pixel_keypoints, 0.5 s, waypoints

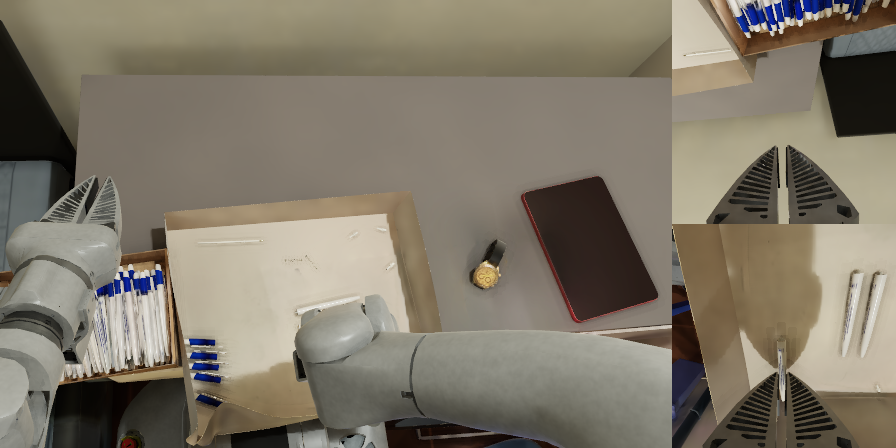R 81 209 850, 21 30 93, -18 -92 34, 8. L -289 -43 686, -9 -59 80, -99 -5 -14, 10. Camera 881, 15 -36 -92

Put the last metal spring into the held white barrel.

R579633365555675381556649382 L273572545303488551329501548
